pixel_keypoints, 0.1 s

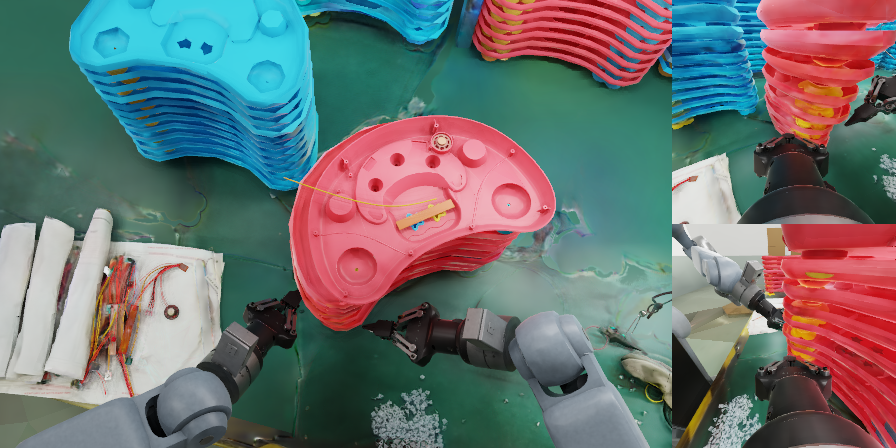R 49 165 1031, -79 1 61, 24 -91 33, 0. L -58 112 1090, 44 -44 78, 83 53 -17, 0. Camera 1139, 0 -33 -94

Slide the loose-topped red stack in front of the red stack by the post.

R597667501529665502532647502 L431656502474600502464591502
